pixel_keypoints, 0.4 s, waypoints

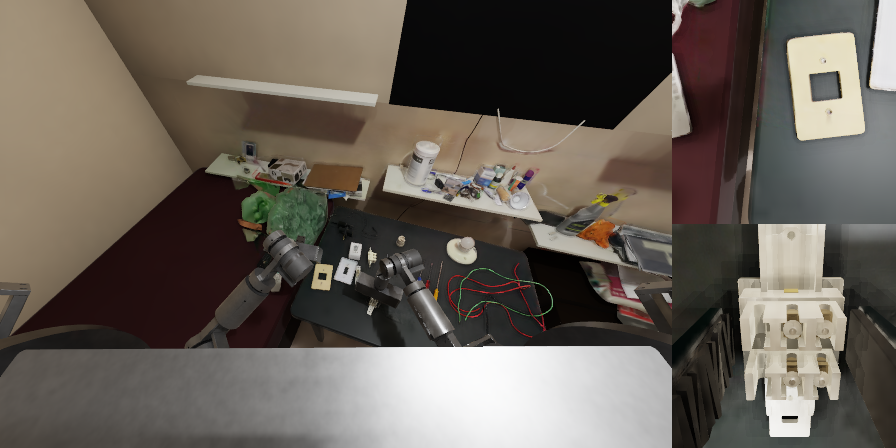R 155 319 927, 0 62 79, 90 34 -27, 39. L -119 113 829, 9 25 97, 98 17 -14, 96. Base. Camera 953, 0 -62 -79

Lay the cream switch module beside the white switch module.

R542598494530610497546620494 L459540499483550500453541499 B500500501
